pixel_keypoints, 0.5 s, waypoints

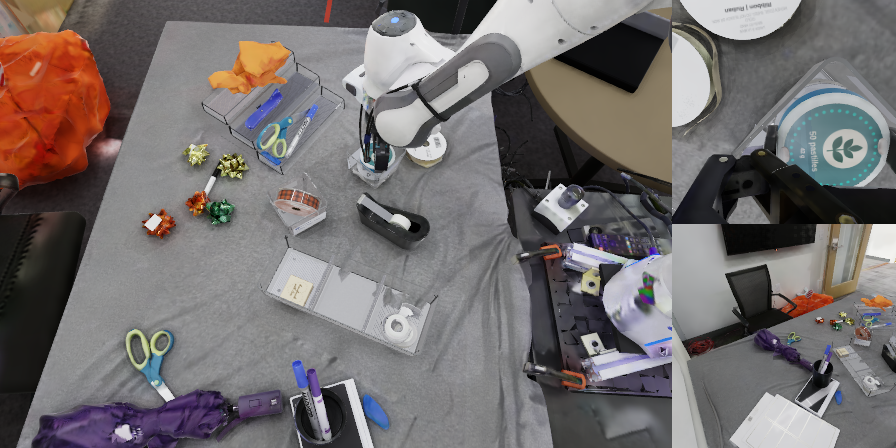R 96 -152 966, 2 46 89, -3 89 -45, 77. Camera 852, 0 -45 -89

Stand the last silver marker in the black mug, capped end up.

R544339494539376487540411502
